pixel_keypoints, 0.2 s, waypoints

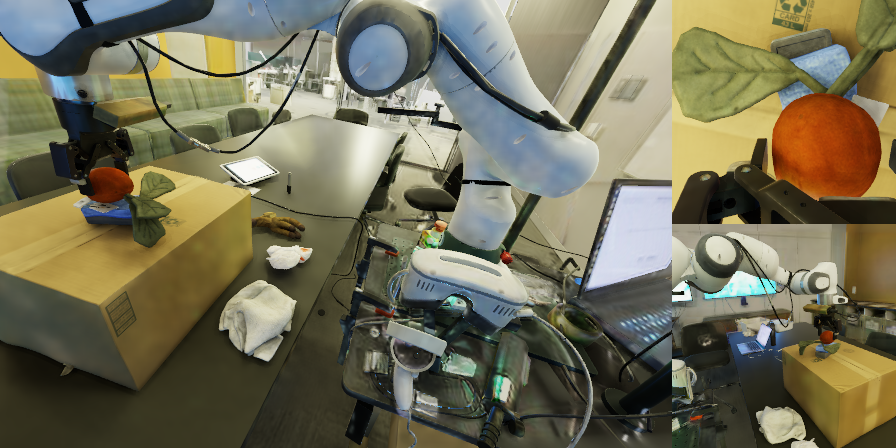R -470 -78 534, -18 84 51, -4 52 -86, 85. Camera 625, 15 -84 -52

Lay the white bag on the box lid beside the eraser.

R255353500292429501251459501
